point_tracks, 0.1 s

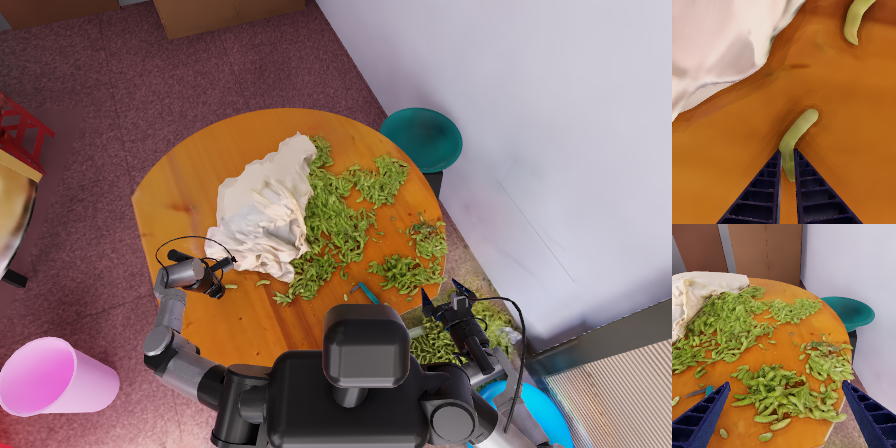R 324 194 1252, -29 -70 66, 96 -25 15, 103. L -411 231 1449, 24 27 93, 62 70 -36, 14. Camera 1408, 2 -48 -88
0: (456.9, 317.8, 1.174)
1: (420.5, 290.8, 1.243)
2: (456.2, 280.1, 1.262)
10: (205.7, 282.8, 1.337)
11: (226.1, 290.5, 1.443)
12: (221.4, 283.6, 1.455)

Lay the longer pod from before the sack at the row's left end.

10: (204.4, 281.0, 1.320)
11: (225.1, 288.6, 1.426)
12: (220.8, 282.2, 1.437)
